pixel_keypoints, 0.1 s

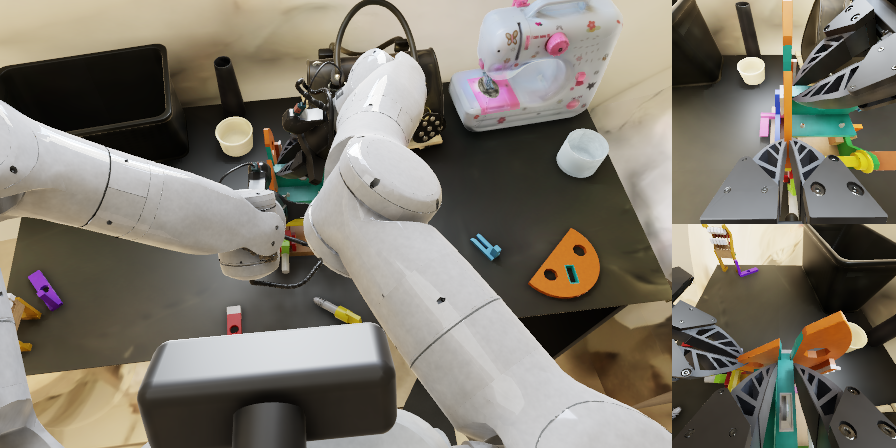R -90 -97 898, -68 39 62, -7 -88 48, 19. L -108 -34 882, 1 -17 99, 100 -7 -2, 8. Camera 856, 0 -51 -86

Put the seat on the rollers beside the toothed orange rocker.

R493367498449425505448411495 L426487500443470500432472500
